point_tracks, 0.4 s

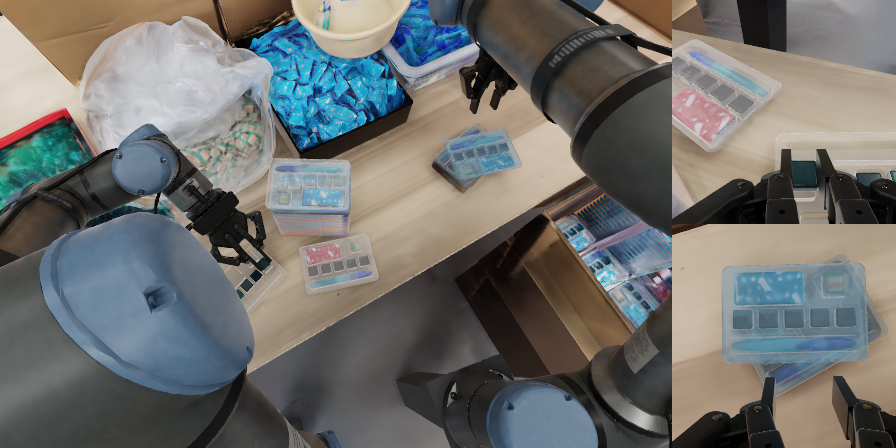R 313 -251 769, 7 60 80, -97 21 -8, 40. L -152 76 741, 60 71 38, -66 70 -27, 19. Camera 760, 0 -36 -93
0: (500.7, 49.4, 0.674)
1: (497.5, 102.5, 0.771)
2: (470.7, 107.9, 0.767)
10: (219.1, 219.5, 0.695)
11: (254.7, 268.4, 0.735)
12: (268.3, 254.5, 0.746)

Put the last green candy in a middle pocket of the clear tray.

0: (500.7, 49.3, 0.674)
1: (497.4, 102.5, 0.771)
2: (470.8, 107.9, 0.767)
10: (220.9, 222.1, 0.706)
11: (257.3, 268.9, 0.747)
12: (268.1, 257.7, 0.755)
